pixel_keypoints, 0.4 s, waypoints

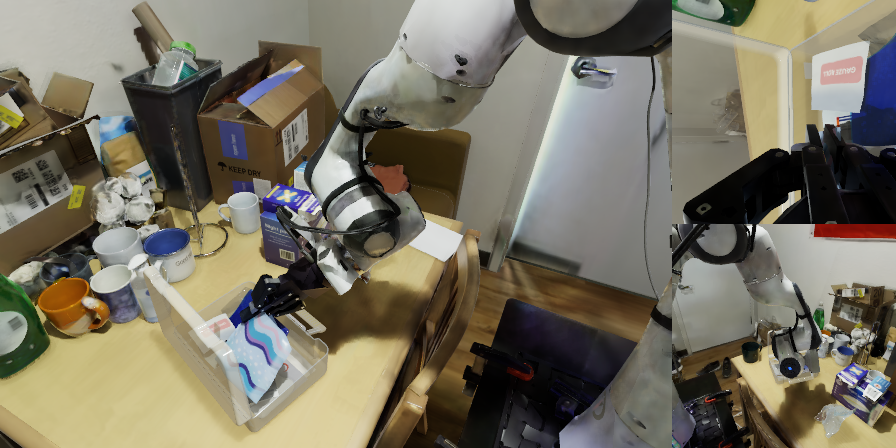R -153 162 740, -83 54 14, 42 43 80, 11. Camera 673, 0 -80 -60

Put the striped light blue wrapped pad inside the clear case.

R472590510408637498425646522
